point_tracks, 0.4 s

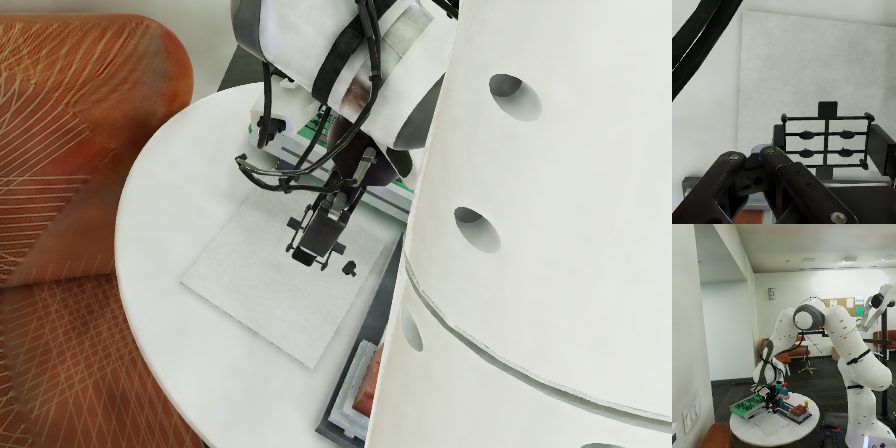R -21 8 872, -40 60 70, 29 -64 71, 62. Camera 702, 40 -60 -69
0: (365.8, 151.8, 0.789)
1: (300.8, 260.6, 0.843)
2: (326.5, 206.2, 0.902)

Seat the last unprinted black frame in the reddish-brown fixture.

0: (410.7, 187.9, 0.739)
1: (342.9, 283.7, 0.808)
2: (356.0, 253.4, 0.837)
